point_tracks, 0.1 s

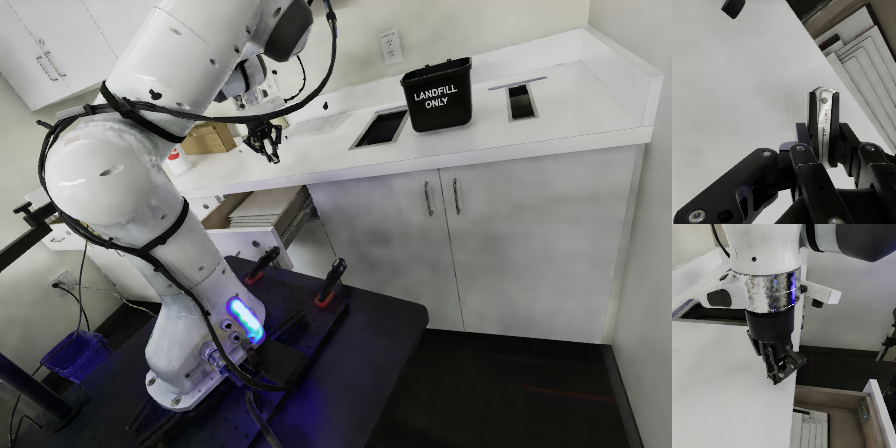R -212 -224 1087, 30 81 51, -82 49 -29, 25. Camera 374, -30 -80 -51
0: (257.1, 121.9, 1.026)
1: (278.3, 153.7, 1.093)
2: (266.3, 159.6, 1.080)

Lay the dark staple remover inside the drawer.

0: (257.0, 122.7, 1.025)
1: (274.9, 156.2, 1.089)
2: (269.6, 158.8, 1.083)
